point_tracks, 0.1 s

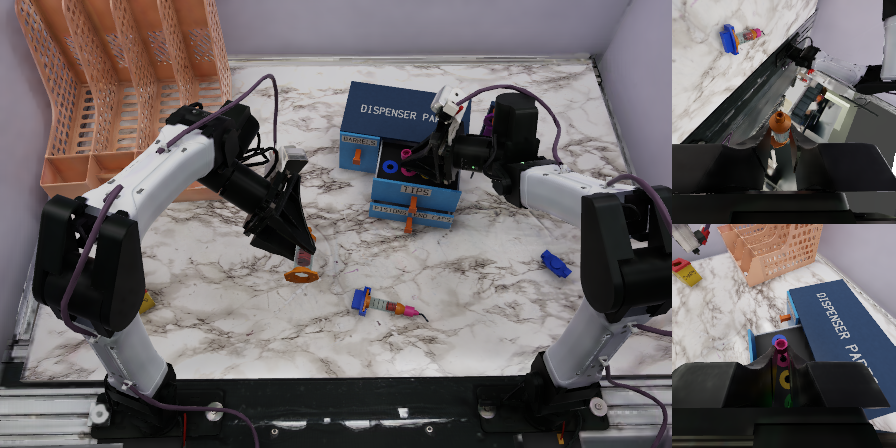R 131 -117 972, -89 -21 41, 40 -79 47, 17. L -49 32 811, 81 53 27, 55 -50 -67, 28. Camera 917, 1 -50 -87
0: (479.3, 168.6, 0.923)
1: (407.5, 165.1, 0.964)
2: (414.6, 149.7, 0.981)
10: (232.3, 201.5, 0.779)
11: (311.1, 237.9, 0.795)
12: (294.6, 253.4, 0.827)

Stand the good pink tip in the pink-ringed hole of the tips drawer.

0: (479.0, 170.2, 0.928)
1: (409.3, 163.0, 0.973)
2: (413.1, 154.6, 0.982)
10: (232.4, 201.5, 0.780)
11: (306.2, 242.6, 0.805)
12: (299.3, 249.1, 0.818)
